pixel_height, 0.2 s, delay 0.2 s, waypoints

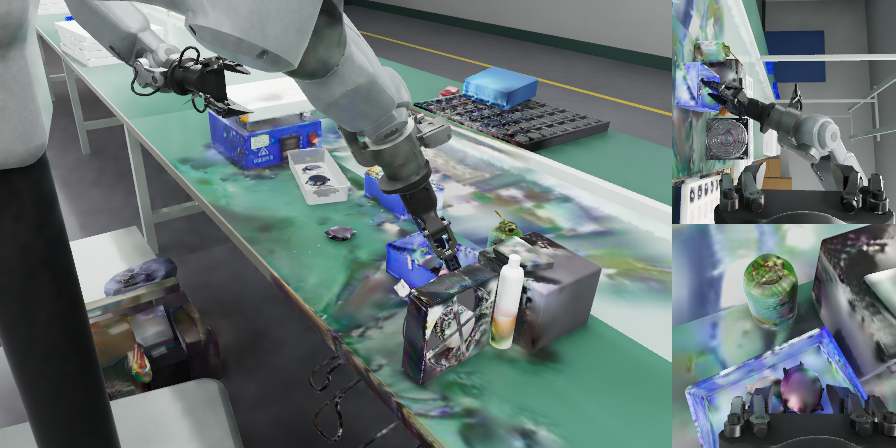R 182 490 774, 43 90 9, 20 0 -98, 54. L -153 268 981, 72 0 -69, 0 -100 1, 67. Camera 530, 0 47 88, 100 0 0

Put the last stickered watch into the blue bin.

R450262046500501500499 L248093261500500501501
